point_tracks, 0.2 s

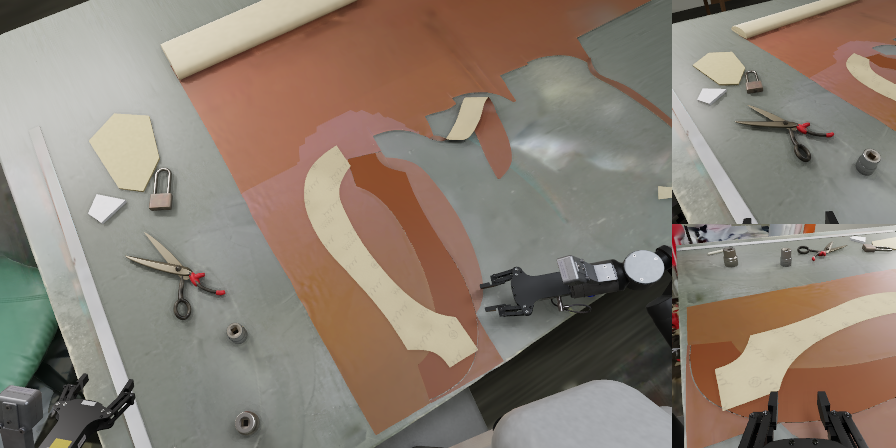R 295 139 916, -92 23 32, -10 -92 38, 36. L -374 261 775, 12 -47 87, 99 13 -7, 70. Camera 959, 0 -41 -91
0: (557.4, 284.9, 0.878)
1: (493.7, 311.5, 0.905)
2: (487.2, 282.6, 0.927)
10: (58.1, 450.9, 0.670)
11: (131.7, 389.7, 0.772)
12: (78.1, 380.9, 0.778)

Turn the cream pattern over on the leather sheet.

0: (550.5, 290.4, 0.880)
1: (490.1, 322.0, 0.906)
2: (481.1, 293.4, 0.927)
